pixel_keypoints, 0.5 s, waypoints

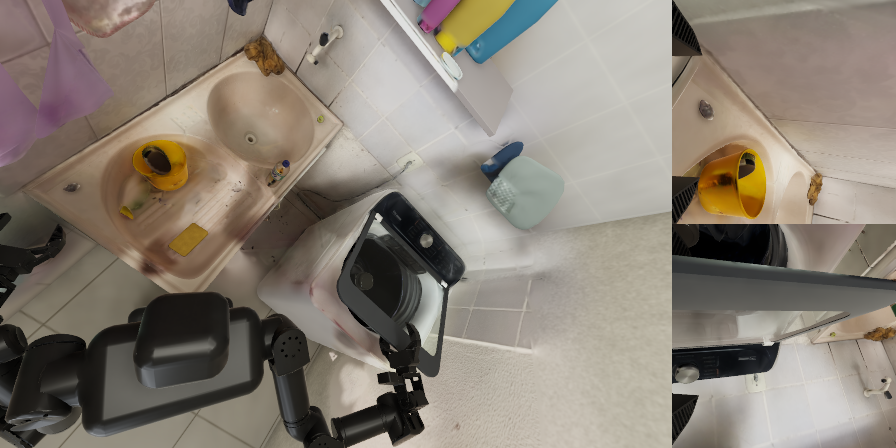R 203 339 950, -13 -83 55, 69 -47 -56, 94. L -750 -20 692, 3 -85 53, 88 27 38, 94. Camera 1044, 48 -21 -85

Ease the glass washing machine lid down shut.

R542696582526650579548638582
